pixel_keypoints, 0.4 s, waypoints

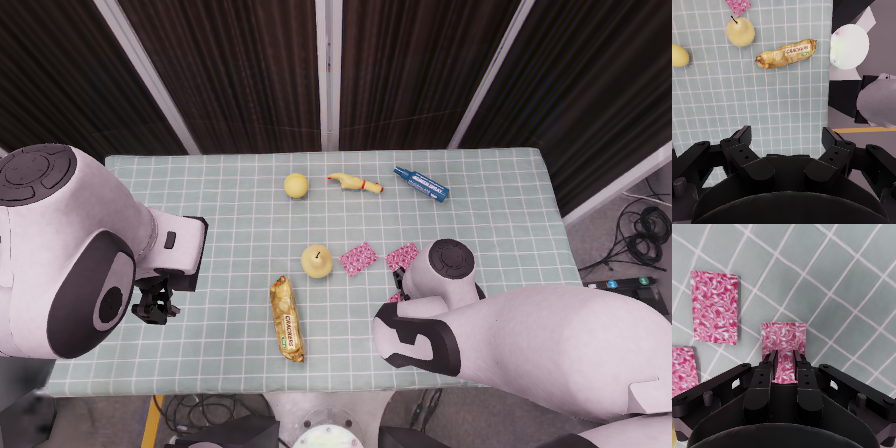R 169 176 881, -2 38 93, 58 76 -30, 20. L -249 91 607, -1 41 91, -5 91 -41, 85. Camera 901, 0 -39 -92

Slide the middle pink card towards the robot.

R586607474570616476579634477
